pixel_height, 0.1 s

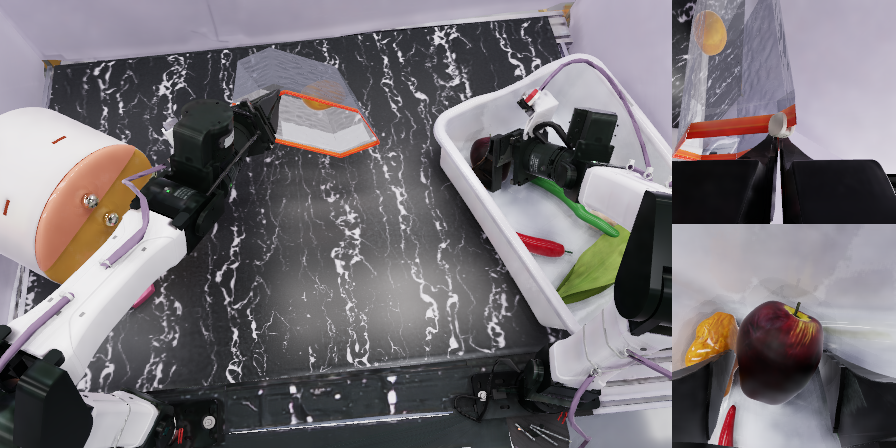R 286 791 420, -55 58 60, 83 26 50, 83. L -107 585 419, 14 39 91, -32 -85 42, 1. Camera 825, -1 94 35, 100 1 0

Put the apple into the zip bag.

R491156038502502498501 L269098240500500500499
